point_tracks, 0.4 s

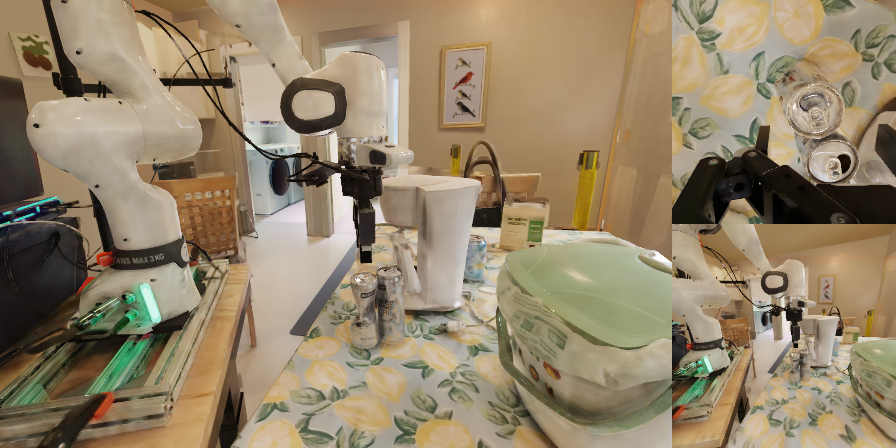R 53 56 630, 4 96 27, -2 -27 96, 78. Camera 426, -5 -96 -27
0: (362.4, 191.6, 0.598)
1: (366.2, 263.2, 0.583)
2: (361.0, 244.8, 0.678)

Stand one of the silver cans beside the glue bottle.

0: (359.3, 192.8, 0.599)
1: (363.5, 264.3, 0.583)
2: (359.3, 246.0, 0.678)
